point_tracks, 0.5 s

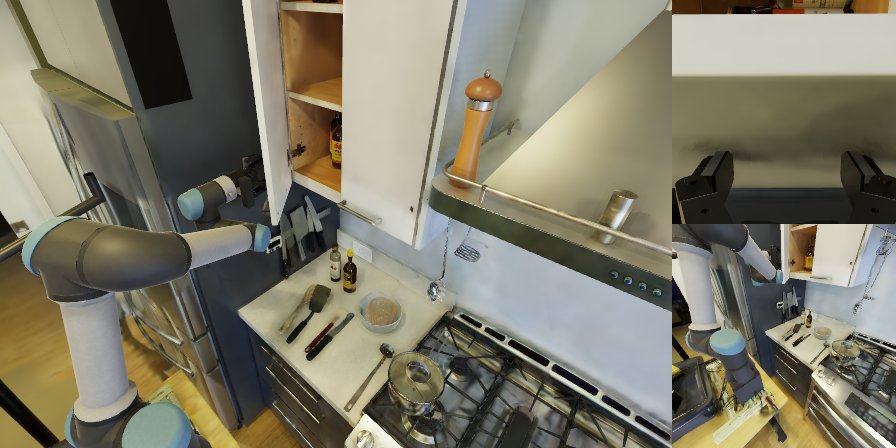R -220 -180 1093, 62 -46 64, 0 81 58, 60. Camera 1154, 0 -81 -58
0: (238.9, 182.8, 1.017)
1: (266.9, 157.4, 1.070)
2: (269.9, 179.7, 1.117)

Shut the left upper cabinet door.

0: (248.8, 180.2, 1.029)
1: (275.8, 155.1, 1.083)
2: (278.3, 177.4, 1.130)
